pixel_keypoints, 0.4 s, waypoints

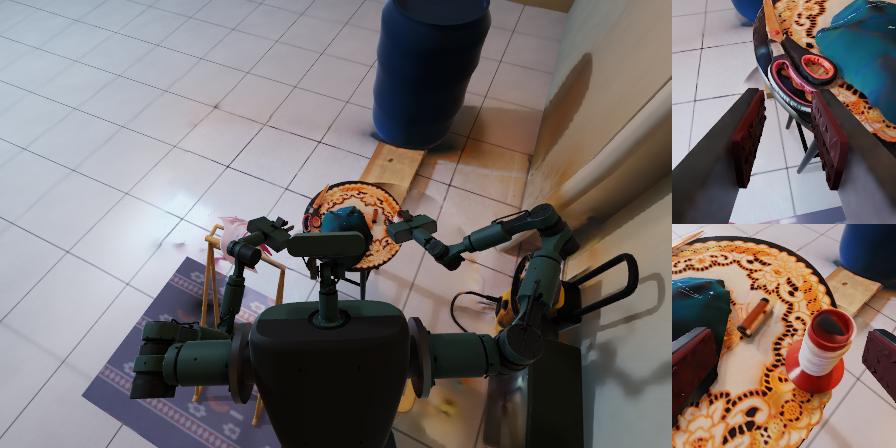R 235 -20 1276, -23 -33 91, 95 -28 14, 69. L -181 7 1304, 49 -25 83, 79 52 -31, 21. Camera 1241, -2 -49 -87

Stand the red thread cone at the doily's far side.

R583509500555497500580486500 L432516500456506501450500499
